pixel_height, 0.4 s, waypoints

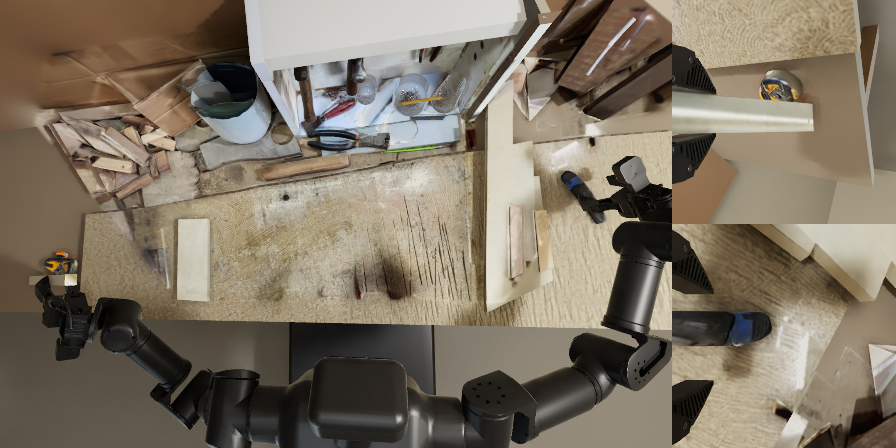R 620 1133 212, -11 94 34, 83 -10 55, 80. L -818 1037 -35, -65 61 45, -69 -72 -2, 36. Camera 1201, -7 99 11, 100 7 0

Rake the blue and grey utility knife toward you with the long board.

R595190068500500500499 L050282185500500499464
